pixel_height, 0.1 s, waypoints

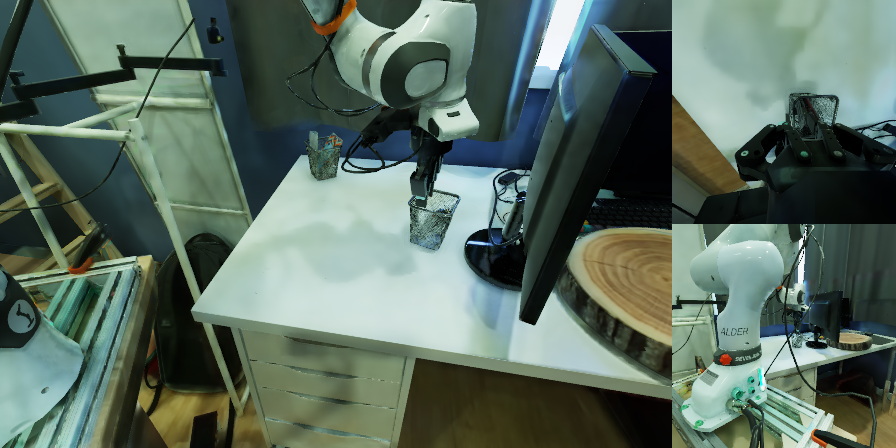R 179 344 592, 8 99 12, 50 -14 85, 36. Camera 483, -1 57 82, 100 1 0

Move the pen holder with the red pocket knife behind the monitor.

R424179184499500501499
